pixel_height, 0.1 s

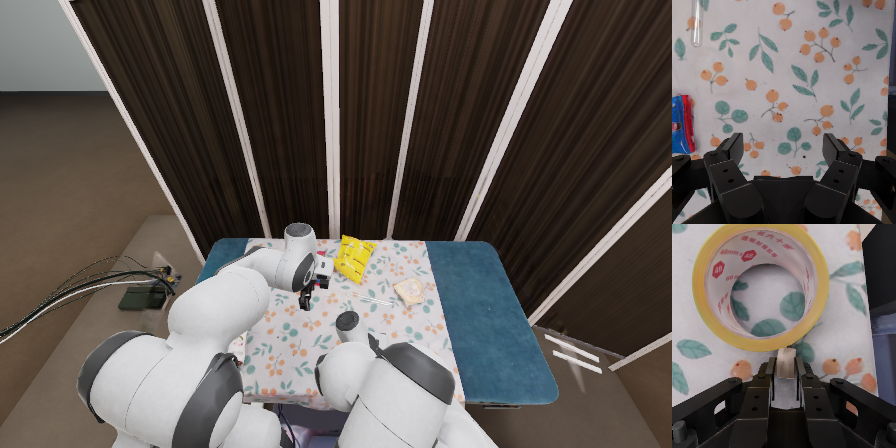R 105 1076 371, 26 97 -3, -14 0 -99, 15. L -104 883 526, 1 100 -3, -13 -3 -99, 71. Camera 1104, -1 71 71, 100 1 0

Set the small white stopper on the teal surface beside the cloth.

R369362058500499501485 L309298221
